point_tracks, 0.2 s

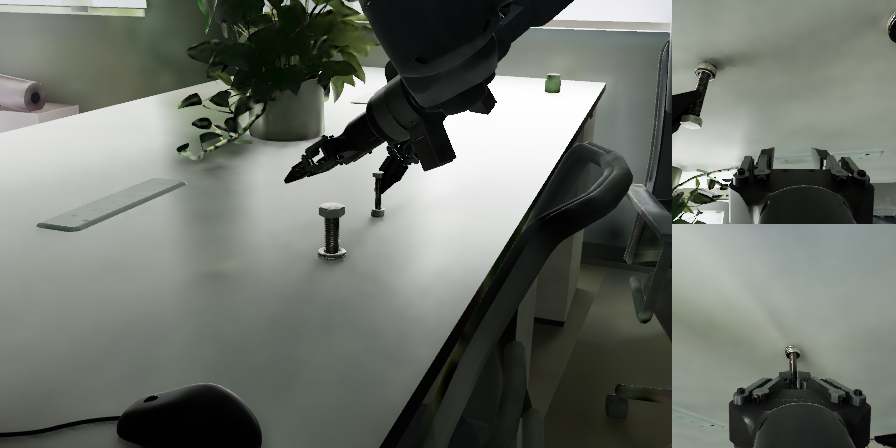R 68 -56 1190, -55 82 -19, 61 23 -76, 9. L -52 -71 1152, -66 37 66, -62 24 -75, 47. Camera 355, 0 -95 -31
0: (422.8, 124.2, 1.213)
1: (374.8, 185.3, 1.201)
2: (387.3, 189.1, 1.179)
10: (355.8, 139.3, 1.073)
11: (285.3, 180.2, 1.127)
12: (315.2, 171.4, 1.177)

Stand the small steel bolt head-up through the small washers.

0: (422.8, 126.2, 1.213)
1: (376.5, 187.7, 1.198)
2: (385.1, 190.3, 1.183)
10: (355.7, 139.3, 1.073)
11: (285.0, 180.1, 1.127)
12: (315.3, 171.2, 1.178)
